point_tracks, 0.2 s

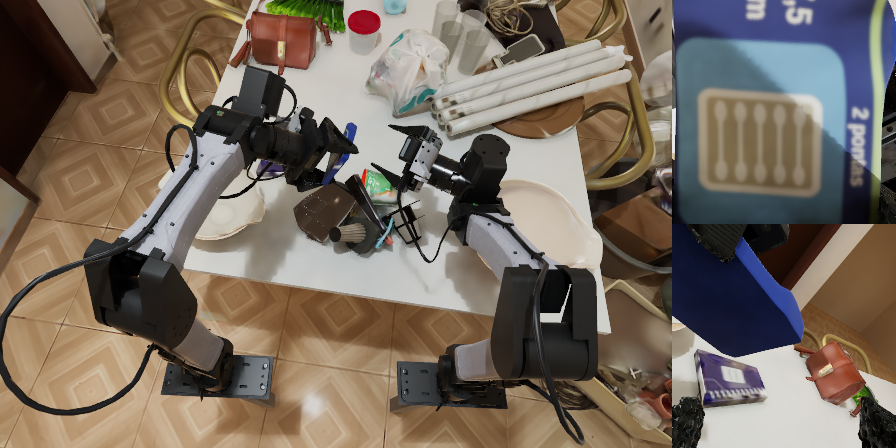R 94 -143 749, -84 -45 29, 41 -89 -19, 75. L 8 -108 717, 81 15 57, 53 -59 -60, 77. Camera 858, 1 -46 -89
0: (445.2, 174.1, 0.714)
1: (375.1, 170.8, 0.758)
2: (397.1, 123.7, 0.740)
10: (280.8, 146.4, 0.649)
11: (355.5, 144.7, 0.687)
12: (326.3, 181.6, 0.746)

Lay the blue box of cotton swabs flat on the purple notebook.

0: (442.7, 167.1, 0.738)
1: (376.2, 166.4, 0.787)
2: (396.9, 127.7, 0.794)
10: (282.8, 140.8, 0.673)
11: (349.3, 145.7, 0.733)
12: (315.3, 171.6, 0.786)
